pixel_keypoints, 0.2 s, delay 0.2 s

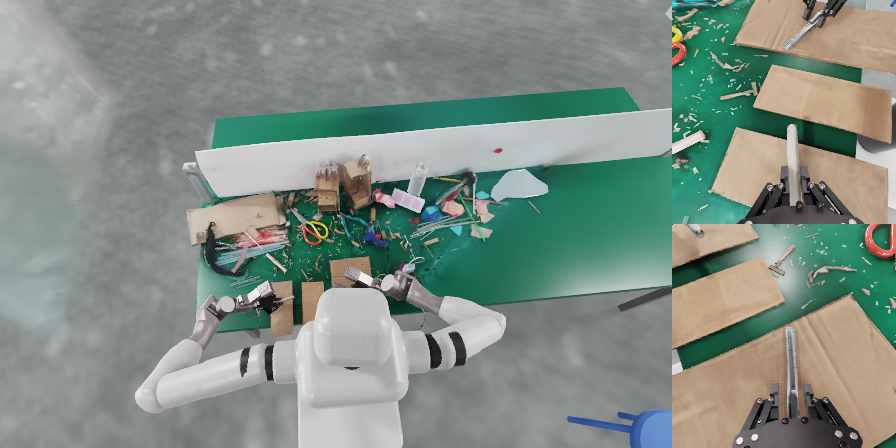R 69 276 1421, -56 20 81, 37 -81 46, 27. L -228 314 1372, 67 10 73, 38 81 -46, 12. Camera 1399, -1 -49 -87

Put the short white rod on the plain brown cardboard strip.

R540591461518602461523583466 L423627516448628516447621512
